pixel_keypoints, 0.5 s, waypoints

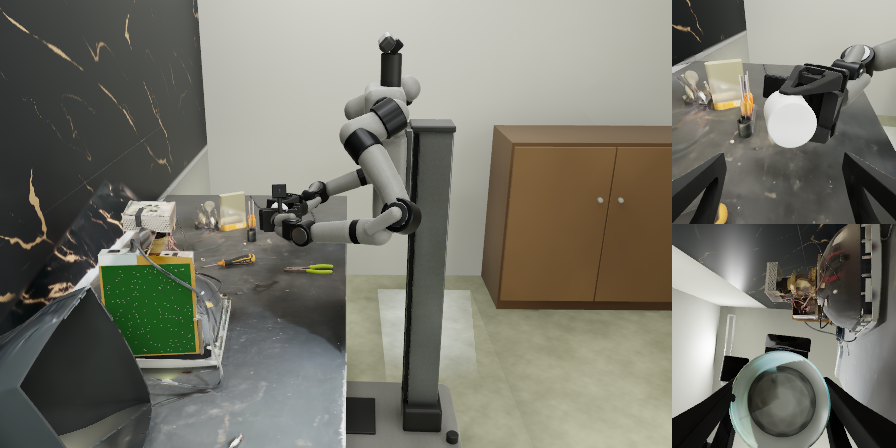R -184 -43 2089, -49 8 -87, -9 98 15, 50. L -174 -32 1984, -12 -25 96, 99 -5 11, 75. Base. Camera 842, 0 -94 -34

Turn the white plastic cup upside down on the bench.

R466481485445466488444494484 L445499500458483500429486500 B500500500
